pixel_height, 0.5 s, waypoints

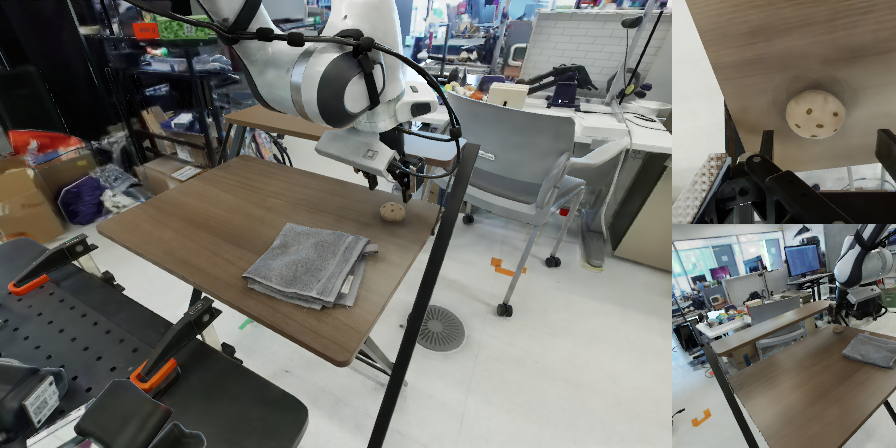R 100 320 569, 20 95 24, -76 0 65, 75. Camera 393, -1 57 82, 100 2 0

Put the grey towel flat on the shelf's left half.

R316213087508478496465
